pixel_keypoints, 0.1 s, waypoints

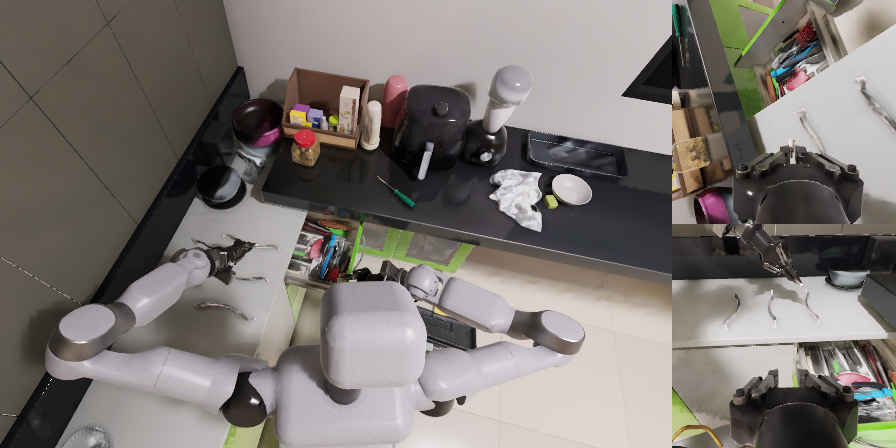R 9 194 1232, -80 9 59, 28 -81 51, 23. L -290 74 1304, 39 -17 91, -48 81 35, 6. Camera 1268, 2 -52 -85

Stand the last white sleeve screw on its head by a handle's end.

R533586500501597498505576502 L376566484398553485400551487
